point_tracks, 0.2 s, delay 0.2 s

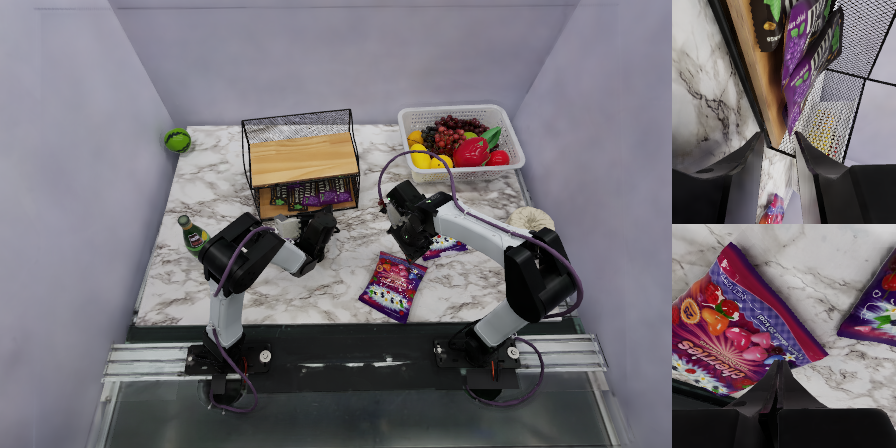R 194 91 981, -10 37 92, 84 -47 28, 0. L -25 -34 1081, -3 -57 82, -1 -82 -57, 25. Camera 954, 0 -51 -86
0: (423.8, 243.7, 0.871)
1: (406.4, 260.3, 0.979)
2: (412.3, 256.5, 0.984)
10: (327.7, 237.3, 0.982)
11: (327.2, 205.9, 1.068)
12: (327.5, 218.9, 1.094)

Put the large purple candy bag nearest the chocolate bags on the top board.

0: (423.8, 243.8, 0.871)
1: (406.4, 260.3, 0.979)
2: (412.3, 256.6, 0.984)
10: (331.1, 245.9, 0.965)
11: (332.5, 211.7, 1.046)
12: (328.7, 224.1, 1.073)
